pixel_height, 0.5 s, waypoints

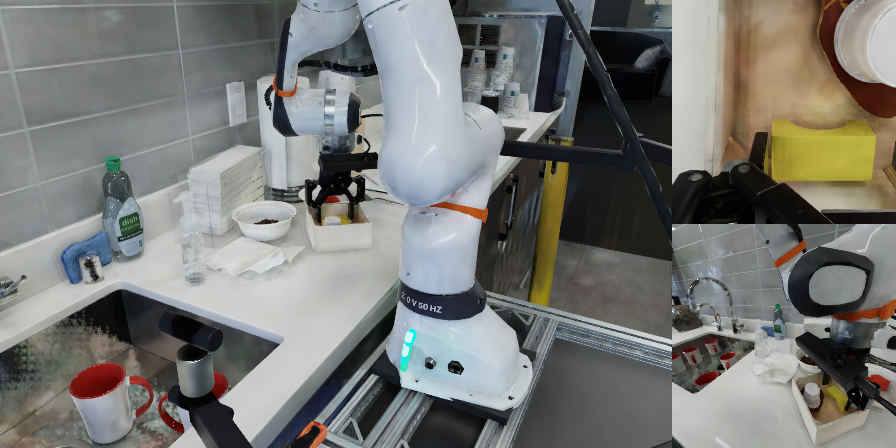R -4 491 1177, -1 100 -3, -96 -1 -29, 76. Camera 526, 0 39 92, 100 0 0

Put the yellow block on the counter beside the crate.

R336219032503500499499
